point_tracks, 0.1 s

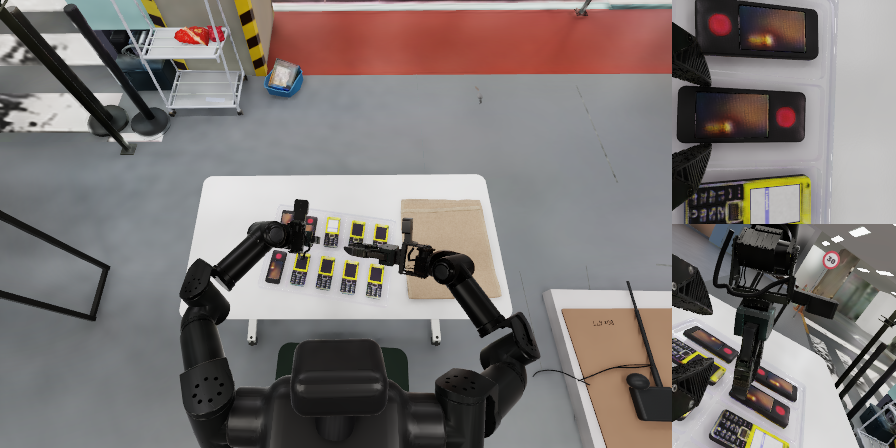R 40 79 1148, -92 -15 37, 39 -11 92, 41. L -114 60 1321, 6 8 100, 99 10 -7, 55. Camera 1243, -2 -42 -91
0: (382.7, 253.9, 1.104)
1: (344.7, 249.2, 1.120)
2: (351.2, 246.0, 1.176)
10: (301.4, 238.4, 1.202)
11: (315.9, 240.5, 1.319)
12: (296.7, 238.5, 1.324)

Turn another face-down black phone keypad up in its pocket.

0: (382.7, 253.9, 1.103)
1: (344.7, 249.1, 1.120)
2: (351.3, 245.9, 1.176)
10: (301.4, 238.3, 1.201)
11: (315.0, 240.5, 1.318)
12: (297.6, 238.7, 1.322)
